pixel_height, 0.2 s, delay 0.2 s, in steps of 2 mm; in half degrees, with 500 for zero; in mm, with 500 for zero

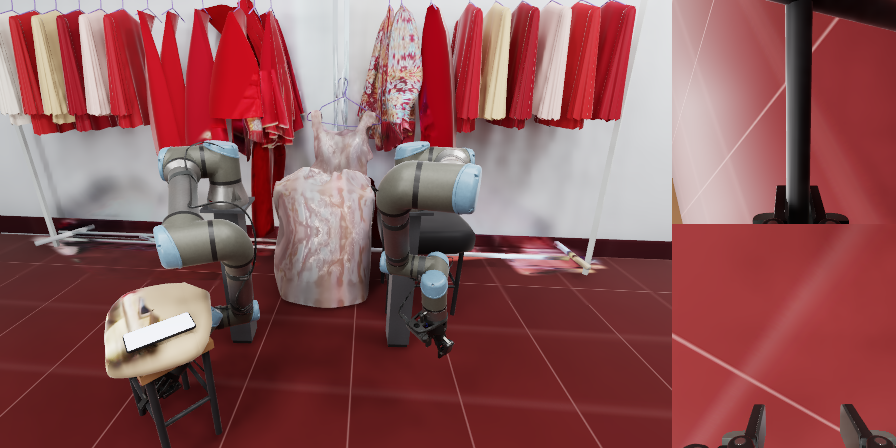R 336 851 937, 13 98 16, -52 -7 85, 53. L -561 885 748, -54 64 -55, 44 77 46, 15. Camera 1074, 0 38 92, 100 0 0

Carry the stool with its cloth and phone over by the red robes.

R435349112500500500501 L143403095499502500485
